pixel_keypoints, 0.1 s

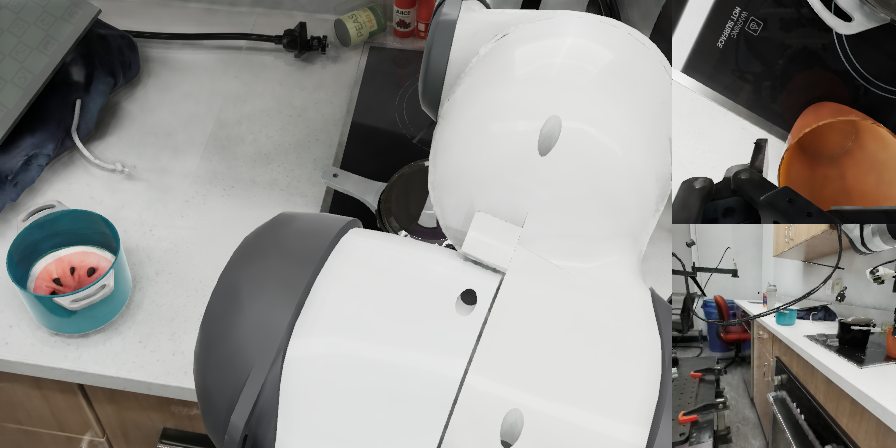R 235 -18 905, 2 66 75, -36 -70 62, 88. Camera 755, -3 -65 -76

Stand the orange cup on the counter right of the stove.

R754345506760524507705420505
